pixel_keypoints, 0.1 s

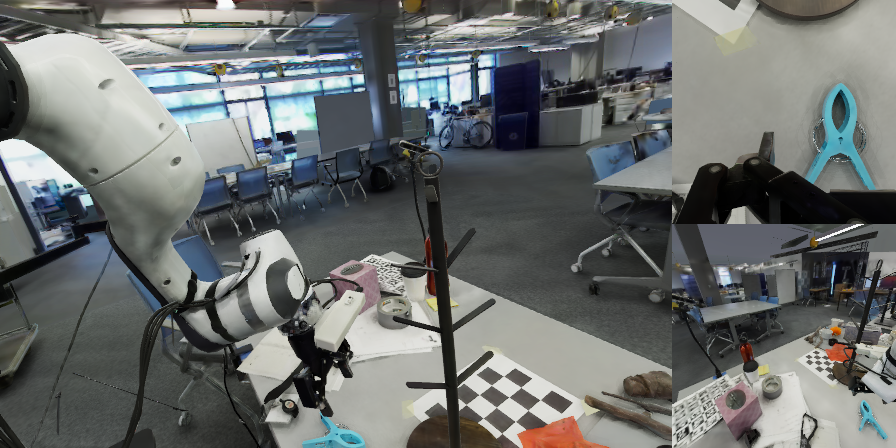R 8 328 634, 40 89 20, -43 38 -82, 87. Camera 609, -16 -94 -31

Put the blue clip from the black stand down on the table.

R470677473507728469482791469
